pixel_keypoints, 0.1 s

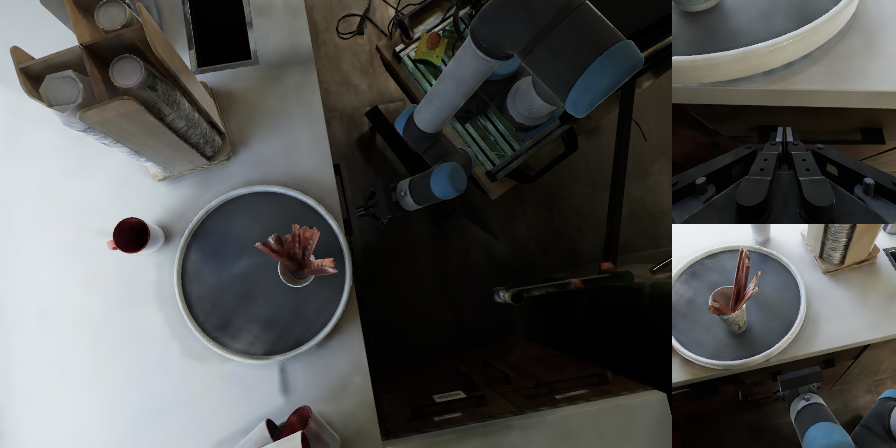R 71 -34 1115, -64 22 74, -21 -97 12, 1. Camera 1095, 0 -10 -99

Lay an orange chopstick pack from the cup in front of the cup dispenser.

R562447409527481410525474410
